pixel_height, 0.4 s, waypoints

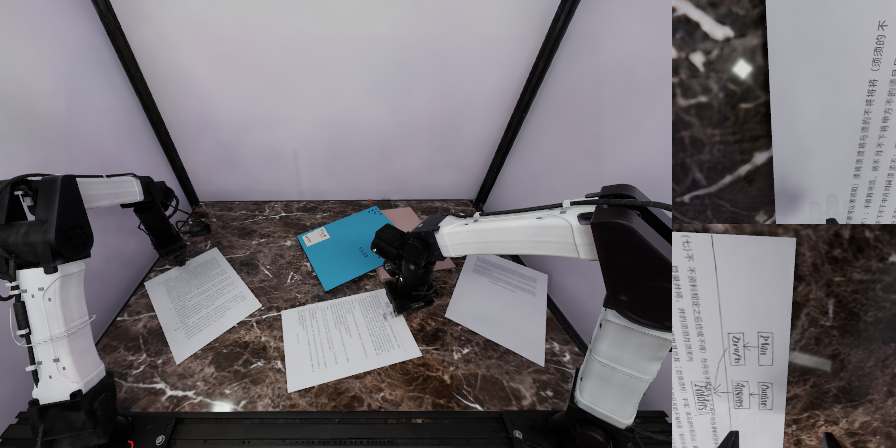R 161 548 326, 0 100 2, 97 -1 26, 40. L -476 553 500, 0 100 0, 69 0 -72, 39. Camera 582, -1 64 76, 100 1 0

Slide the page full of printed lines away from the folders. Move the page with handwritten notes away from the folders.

R403316012498502499499 L180265009497501499500
